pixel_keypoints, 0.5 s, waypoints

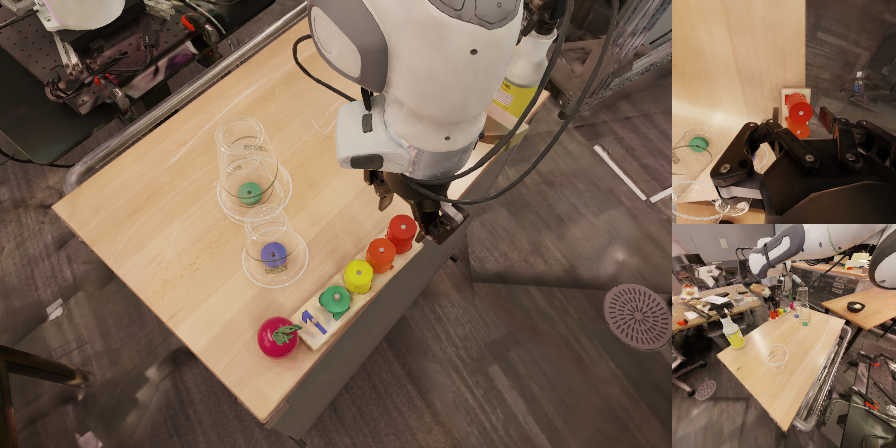R 88 -6 595, 0 43 90, 69 65 -31, 62. Camera 601, 1 -45 -89

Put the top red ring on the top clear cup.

R585426512546474506590530508
